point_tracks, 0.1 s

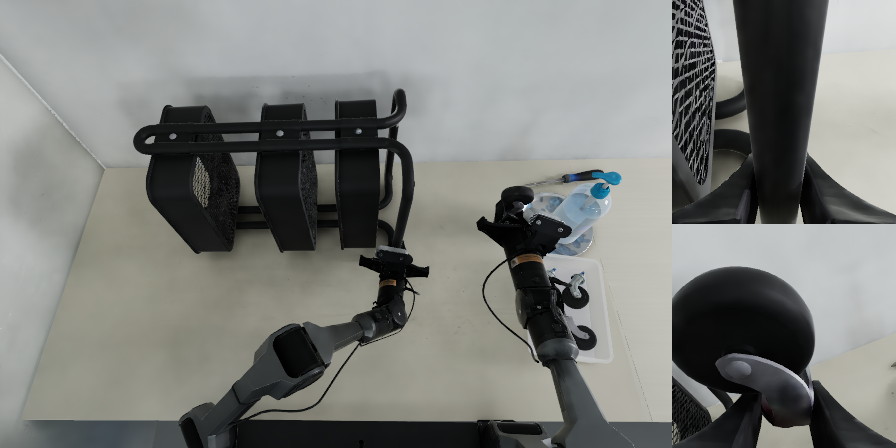R 348 -30 828, 5 -74 67, 93 28 24, 28. L 152 54 1033, 19 -66 73, 98 17 -11, 22. Camera 1034, -4 -45 -89
0: (523.9, 256.2, 0.747)
1: (498.6, 205.6, 0.822)
2: (518.5, 212.6, 0.834)
10: (392.1, 281.9, 0.946)
11: (404.9, 247.1, 1.031)
12: (388.0, 244.2, 1.036)

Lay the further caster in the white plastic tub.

0: (531.2, 271.6, 0.751)
1: (512.3, 230.1, 0.846)
2: (521.0, 233.2, 0.847)
10: (391.1, 275.9, 0.953)
11: (399.7, 241.3, 1.039)
12: (391.9, 239.9, 1.041)
